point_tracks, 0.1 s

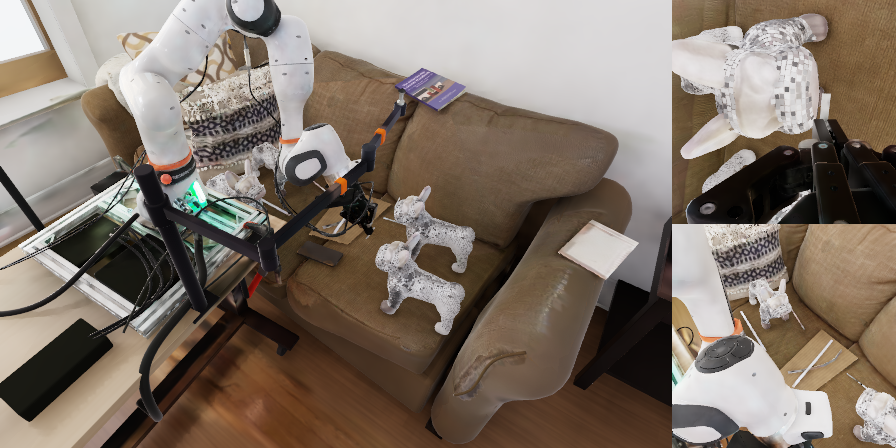R 98 19 1213, 44 81 39, -76 11 64, 5. Camera 1138, 0 -70 -71
0: (351.7, 196.8, 1.167)
1: (372.1, 229.8, 1.205)
2: (365.3, 230.6, 1.221)

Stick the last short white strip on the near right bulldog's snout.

0: (352.2, 197.7, 1.169)
1: (371.6, 230.8, 1.209)
2: (366.1, 231.5, 1.222)
